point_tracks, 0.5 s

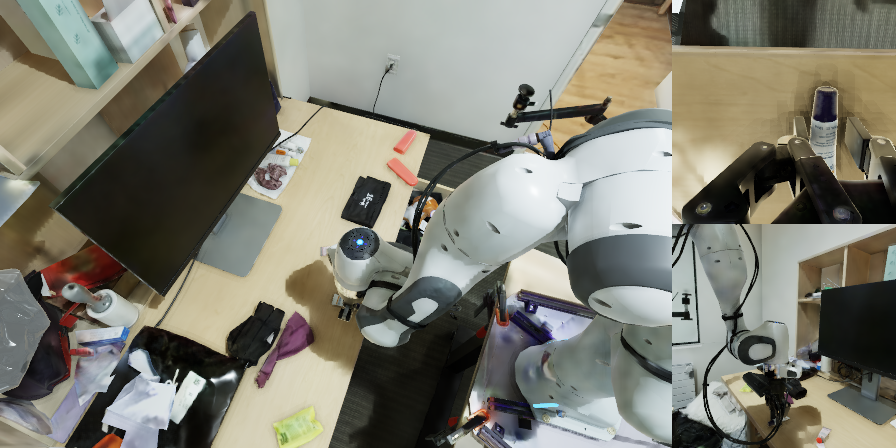R 39 206 928, 0 51 86, -34 81 -48, 34. Camera 921, 0 -51 -86
0: (353.3, 287.5, 0.825)
1: (354.7, 294.6, 0.942)
2: (347.9, 313.9, 0.915)

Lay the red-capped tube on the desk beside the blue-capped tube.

0: (348.4, 260.2, 0.804)
1: (350.0, 269.7, 0.922)
2: (344.4, 291.2, 0.893)
